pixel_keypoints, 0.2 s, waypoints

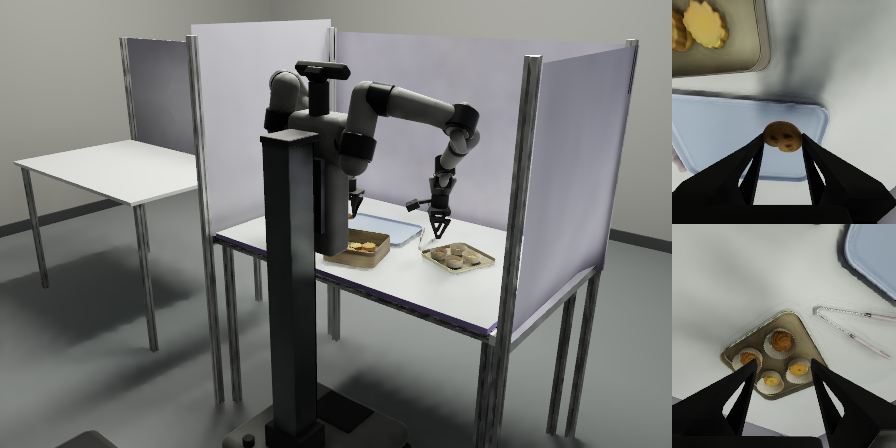R 336 27 2054, -2 94 33, 6 -33 94, 66. L 45 -38 2256, 0 94 34, -88 -16 44, 46. Base. Camera 819, 0 -94 -34

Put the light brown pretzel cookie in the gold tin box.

R602458508603517506596502510 L514437490507484488521486493 B500500500
